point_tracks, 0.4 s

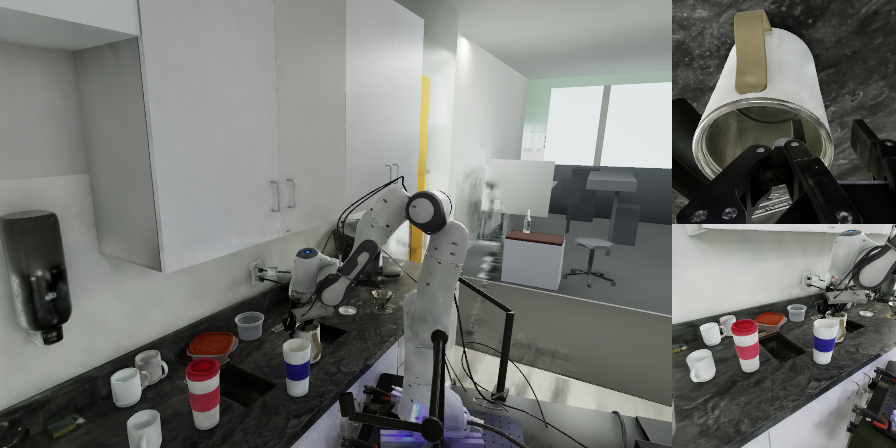R -142 392 1439, -15 88 46, -87 11 -48, 40. Camera 817, 0 -98 -22
0: (300.0, 306.8, 1.384)
1: (304.1, 330.9, 1.454)
2: (288.8, 334.9, 1.425)

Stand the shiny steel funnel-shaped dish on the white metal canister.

0: (305.3, 286.4, 1.372)
1: (310.8, 310.5, 1.446)
2: (295.3, 314.8, 1.418)
